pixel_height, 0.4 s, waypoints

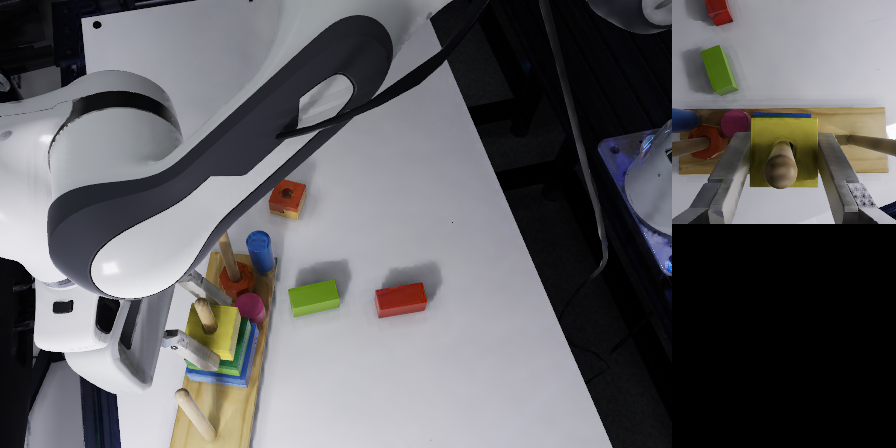R -131 703 261, 40 91 -4, -11 0 -99, 50. Camera 815, 0 87 49, 100 0 0

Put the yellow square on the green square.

R218330098500498502459
